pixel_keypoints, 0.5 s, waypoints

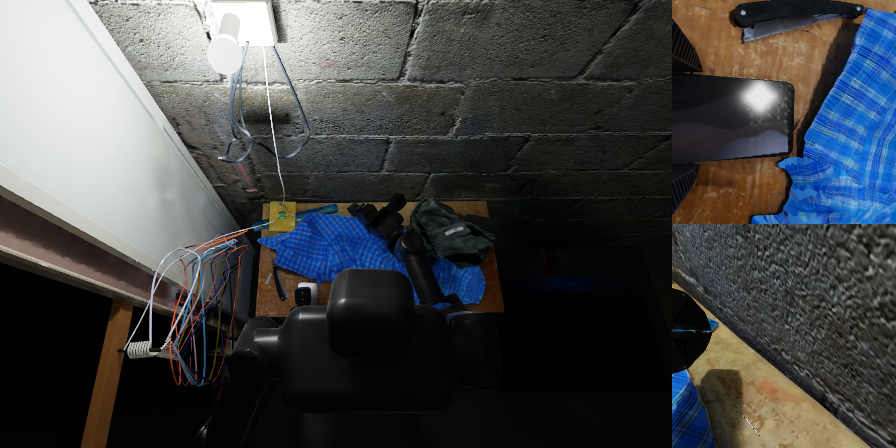R 58 -57 1376, -51 -28 81, 46 71 53, 0. L -95 297 1278, -3 -11 99, 100 -8 2, 72. Camera 1306, -1 -37 -93

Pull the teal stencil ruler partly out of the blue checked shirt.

R525490532507474530509480530 L468643484485621485456624486
